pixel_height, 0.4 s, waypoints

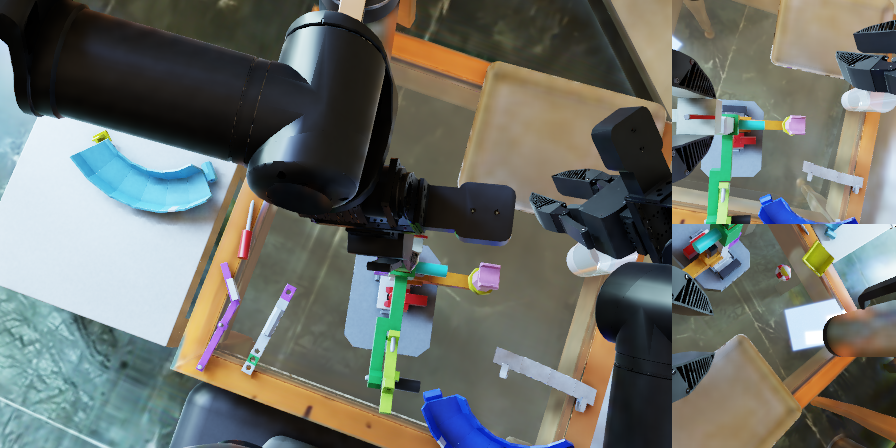R 253 841 196, -38 85 36, 79 9 61, 30. L 79 801 139, 28 96 -1, -15 4 -99, 30. Camera 1086, 0 98 19, 100 0 0

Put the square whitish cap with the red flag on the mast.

R552195246500500500501 L413244285500500500470
